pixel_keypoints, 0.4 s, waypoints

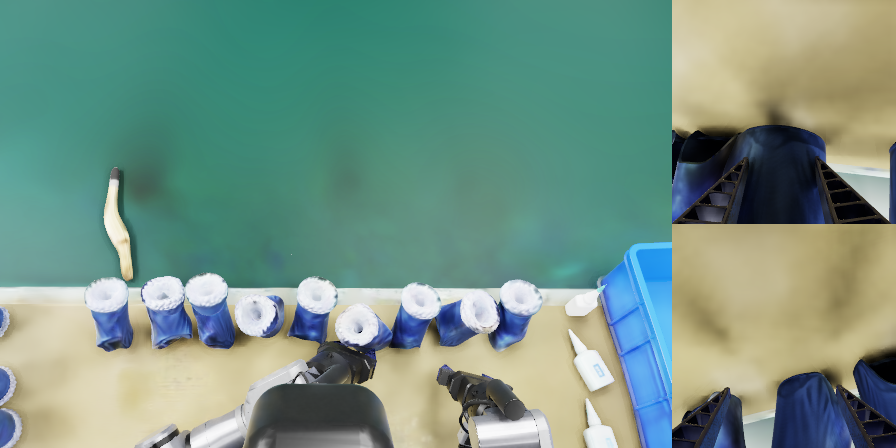R 274 317 1221, -5 -2 100, -97 -25 -5, 83. L 54 272 1257, 40 -6 92, -89 -26 37, 54. Camera 1277, 2 -45 -89

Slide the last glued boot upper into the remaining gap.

R644748500650730500605713500 L504697506512667504540682505
